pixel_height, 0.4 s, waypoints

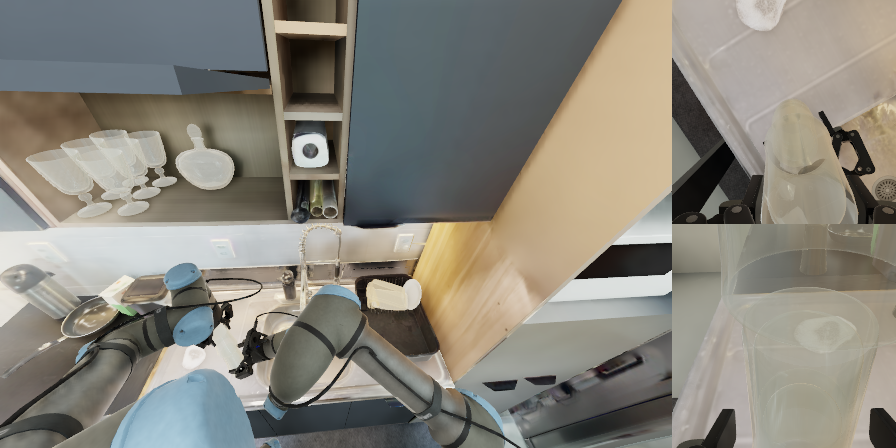R -367 949 339, -86 50 -4, -5 0 100, 87. L -366 759 343, 1 100 0, 43 0 90, 57. Camera 1042, 2 62 78, 100 -3 0

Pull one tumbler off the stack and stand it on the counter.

R234359094500501501499 L219333292500500501460
